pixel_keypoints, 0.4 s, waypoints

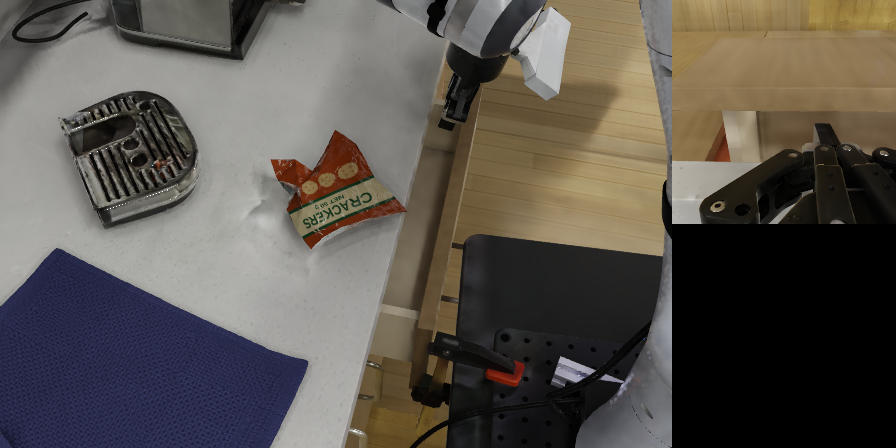R 155 -143 1165, -17 54 82, -24 79 -57, 0. Camera 968, 0 -63 -77

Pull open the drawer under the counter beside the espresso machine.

R654274514629358511628369514
